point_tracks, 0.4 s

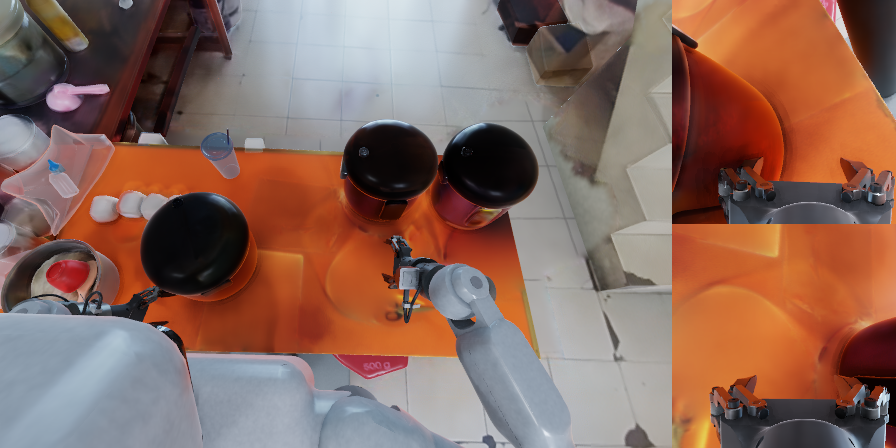R 132 93 818, -28 -7 96, 5 -100 -6, 88. L -456 234 833, 43 13 89, -39 92 5, 87. Camera 931, 2 -38 -92
0: (406.4, 267.2, 0.703)
1: (383.1, 277.7, 0.821)
2: (385.4, 238.3, 0.815)
10: (126.0, 314.2, 0.726)
11: (164.9, 325.6, 0.836)
12: (178.7, 290.7, 0.830)

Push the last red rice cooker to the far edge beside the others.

0: (406.4, 267.3, 0.703)
1: (383.0, 277.9, 0.821)
2: (385.4, 238.2, 0.815)
10: (133.8, 310.1, 0.725)
11: (173.5, 321.5, 0.835)
12: (185.7, 285.4, 0.826)
